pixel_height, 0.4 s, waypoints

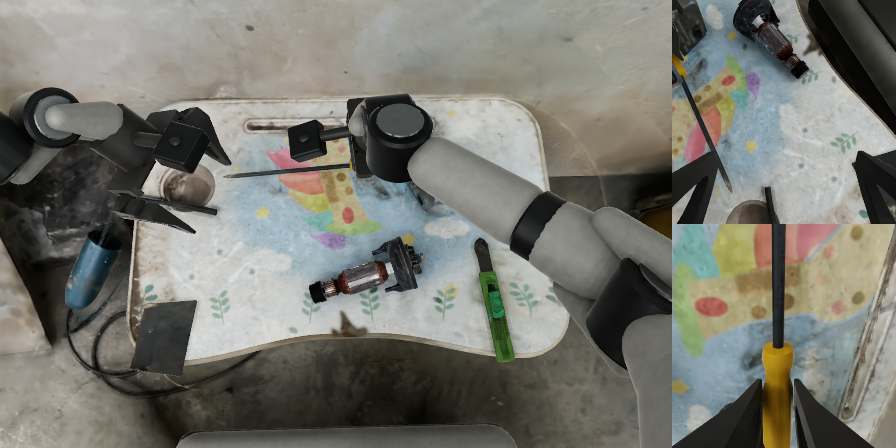R 62 826 404, -1 100 8, -12 -8 99, 20. L -142 720 310, 64 73 -24, -40 4 -92, 89. Camera 894, 2 94 35, 100 -2 0

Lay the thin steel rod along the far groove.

R385127059519506502480 L204193174500500500499
